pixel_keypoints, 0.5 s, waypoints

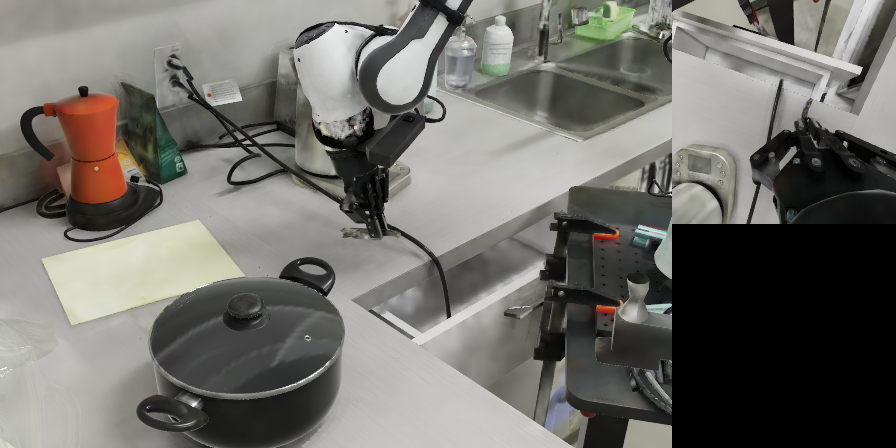R 69 9 1366, 30 85 44, -49 53 -69, 16. Camera 751, 0 -87 -50

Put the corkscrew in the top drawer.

R587444477625531460618542472
